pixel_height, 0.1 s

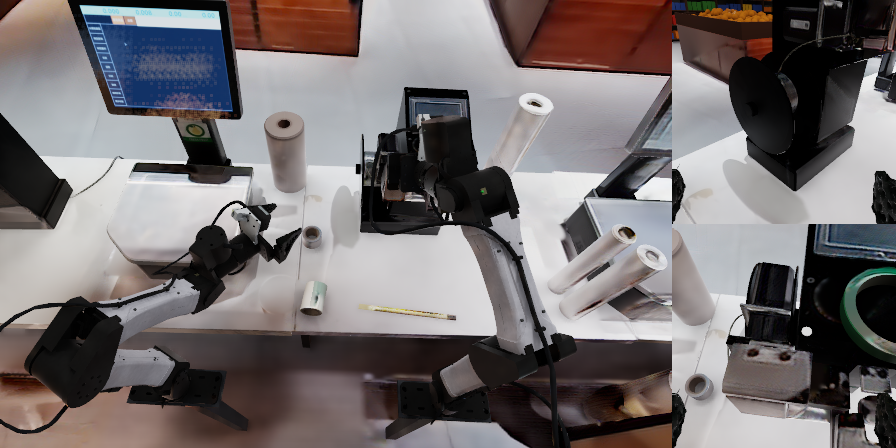R 172 551 508, -7 61 79, 100 0 9, 93. L -100 723 489, 73 4 68, 69 -2 -73, 94. Camera 1000, 2 83 55, 100 -3 0

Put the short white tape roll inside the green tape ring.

R411171442500503499501 L278218306500505495501
